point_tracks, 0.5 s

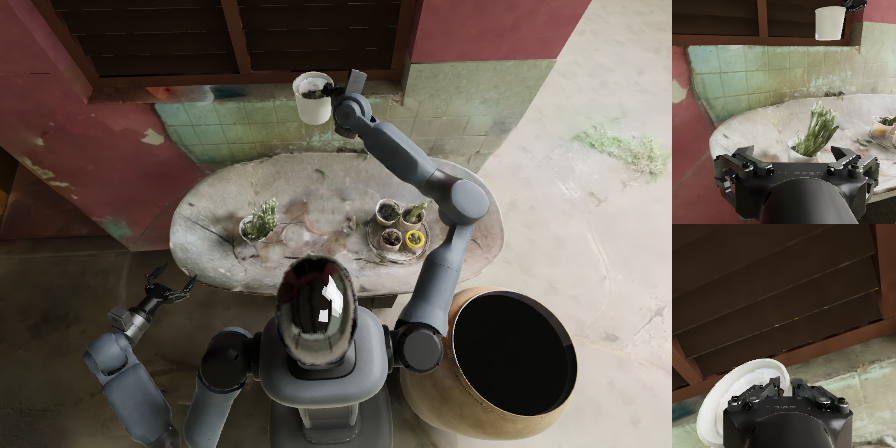R -16 -440 1108, -20 -55 81, 92 18 35, 15. L -481 140 1092, 36 -64 68, 93 34 -16, 103. Camera 1338, 0 -50 -87
0: (338.6, 95.4, 1.011)
1: (325.8, 84.1, 1.102)
2: (336.0, 87.5, 1.114)
10: (155.6, 298.8, 1.011)
11: (199.6, 275.8, 1.082)
12: (166.0, 261.5, 1.102)

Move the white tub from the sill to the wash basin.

0: (346.2, 140.0, 1.059)
1: (330.4, 129.0, 1.152)
2: (335.8, 130.0, 1.160)
